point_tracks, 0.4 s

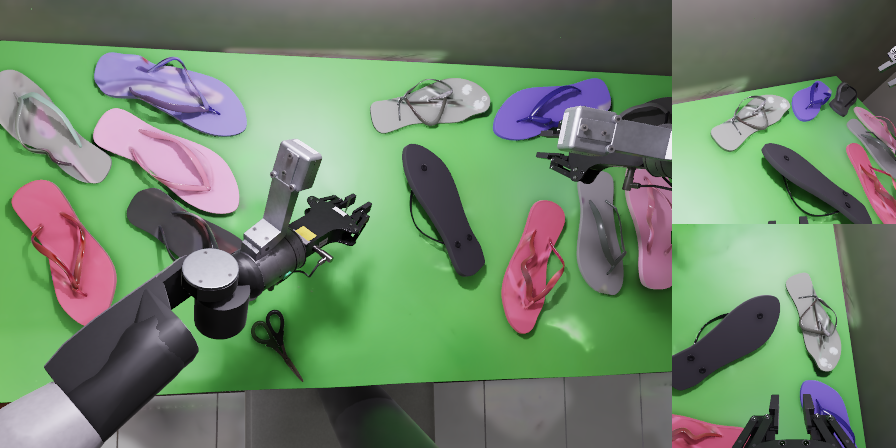R 286 -106 664, -46 -17 87, 19 -98 -9, 21. L 30 -27 719, 63 -39 67, 75 52 -40, 21. Camera 848, 15 -7 -99
0: (638.4, 148.8, 0.559)
1: (546.4, 160.2, 0.666)
2: (553.4, 130.1, 0.662)
10: (300.6, 239.2, 0.638)
11: (367.5, 212.3, 0.711)
12: (345.9, 198.0, 0.727)

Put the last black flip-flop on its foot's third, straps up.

0: (664.8, 156.5, 0.547)
1: (562.2, 170.3, 0.649)
2: (568.9, 138.4, 0.647)
10: (318.5, 251.8, 0.672)
11: (381.6, 212.5, 0.732)
12: (359.0, 203.9, 0.754)
